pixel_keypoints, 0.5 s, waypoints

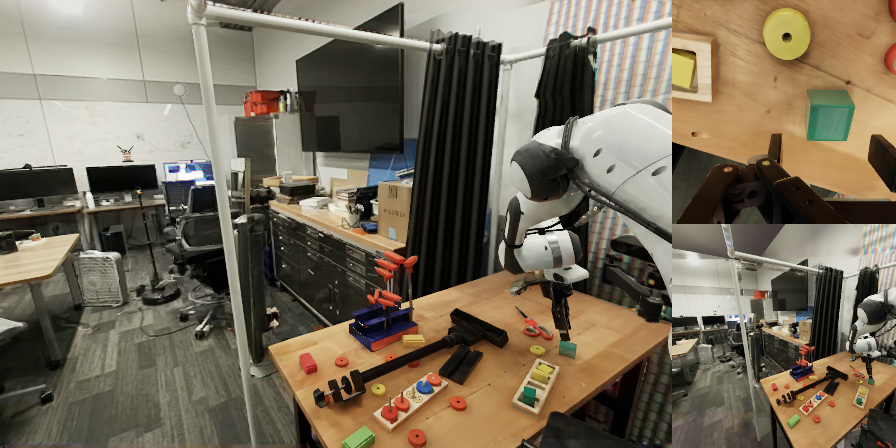R 653 310 930, 23 97 6, 60 -19 78, 62. Camera 606, -2 -97 -24

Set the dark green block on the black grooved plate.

R718602510726673507727652512
